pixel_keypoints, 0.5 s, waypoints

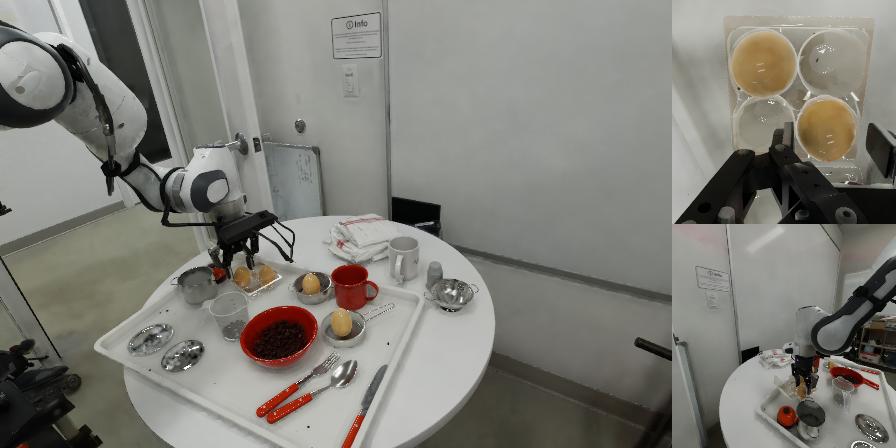R -257 127 978, 9 89 45, -72 37 -59, 53. Camera 598, -9 -88 -46

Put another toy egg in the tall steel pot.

R396512499411565488400574511
